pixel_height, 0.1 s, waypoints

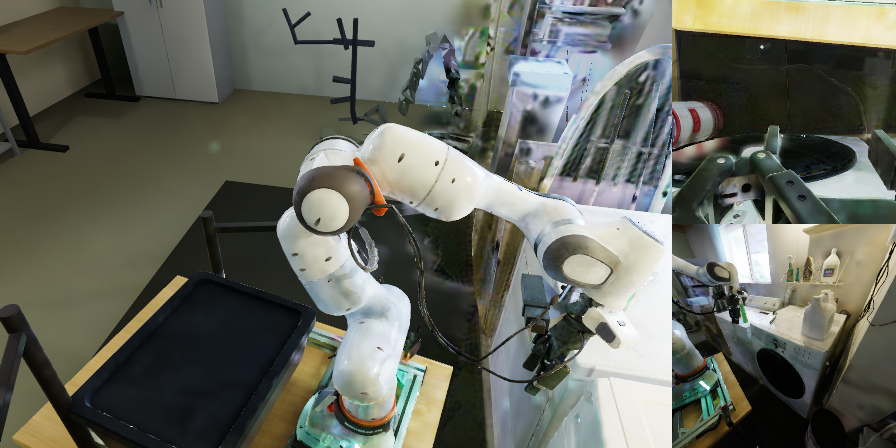R 365 767 549, -34 93 -11, 29 22 93, 65. Camera 948, 0 59 80, 100 0 0

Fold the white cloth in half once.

R531361187500502497499
